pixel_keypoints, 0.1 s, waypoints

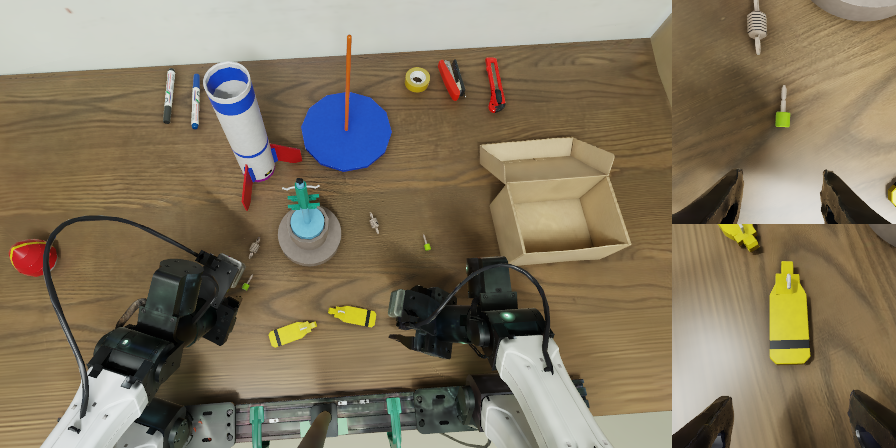R 109 167 762, -69 12 71, 19 -92 34, 54. L -189 129 763, 23 -13 96, 90 41 -16, 34. Camera 835, 0 -34 -94

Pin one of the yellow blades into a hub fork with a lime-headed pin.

R612641524550672522556606522 L365631553414611544387589545
